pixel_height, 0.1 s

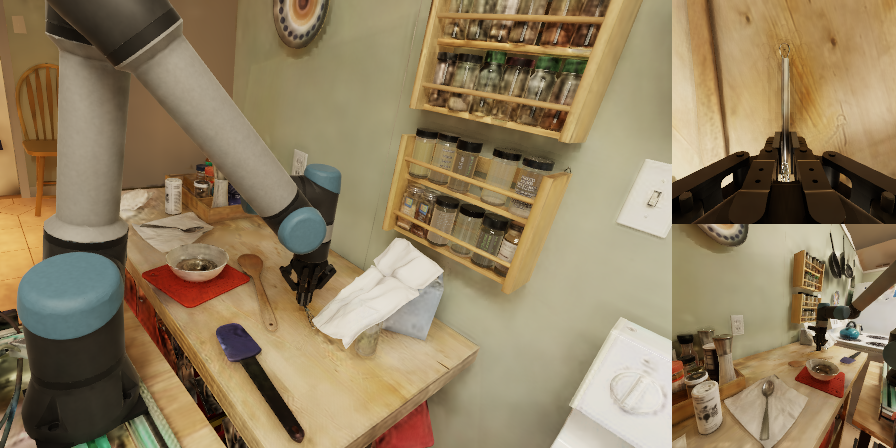R 10 490 743, 0 100 0, 93 0 36, 7. Camera 534, 6 38 92, 99 -17 0

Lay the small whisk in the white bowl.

R298281084500500500493
